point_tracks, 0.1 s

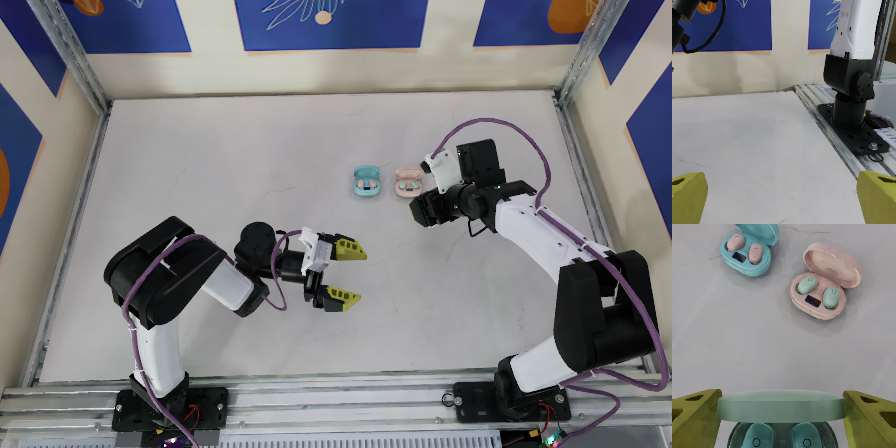R 189 -46 1007, -34 -4 94, 86 -43 29, 60. L 40 94 896, 99 14 -9, -17 84 -51, 73. Camera 959, -2 -51 -86
0: (465.9, 200.9, 0.895)
1: (414.7, 209.5, 0.995)
2: (446.6, 193.1, 1.019)
10: (292.7, 266.7, 0.907)
11: (354.9, 300.8, 0.872)
12: (362.5, 254.0, 0.919)

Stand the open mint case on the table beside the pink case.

0: (468.0, 187.1, 0.915)
1: (423.1, 188.6, 1.024)
2: (456.2, 178.6, 1.038)
10: (292.8, 266.7, 0.907)
11: (354.9, 300.9, 0.872)
12: (362.5, 253.8, 0.919)
